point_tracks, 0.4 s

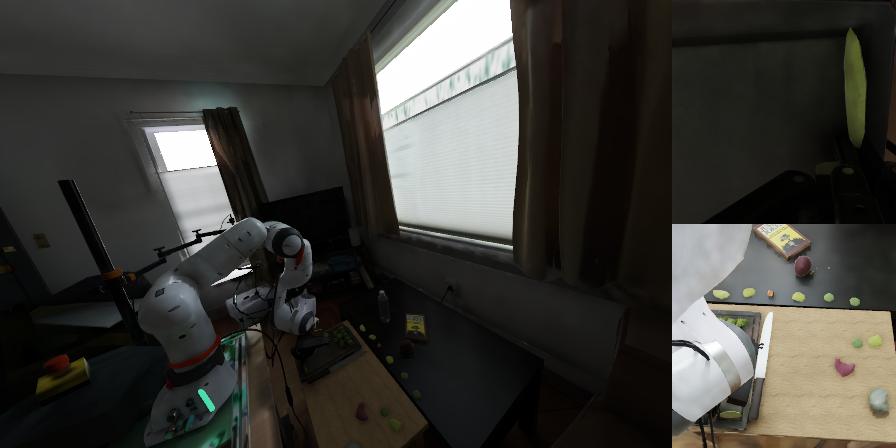R -162 681 923, -8 99 10, -92 -3 -38, 2. Camera 885, -18 -96 -22
0: (304.5, 339.9, 0.911)
1: (305.2, 362.1, 0.927)
2: (300.8, 363.2, 0.919)

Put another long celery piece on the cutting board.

0: (305.4, 338.3, 0.919)
1: (303.4, 360.8, 0.932)
2: (299.4, 361.5, 0.923)
